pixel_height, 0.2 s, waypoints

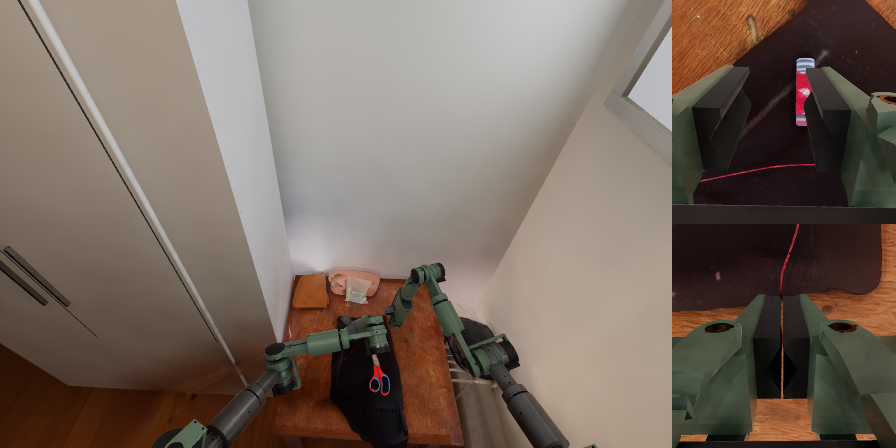R 216 1246 664, -15 99 0, -2 -1 100, 1. L 25 1221 613, -24 91 34, 80 -1 60, 28. Camera 1299, -1 71 70, 100 1 0

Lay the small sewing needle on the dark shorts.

R392324053500500500501 L345333078500500500502
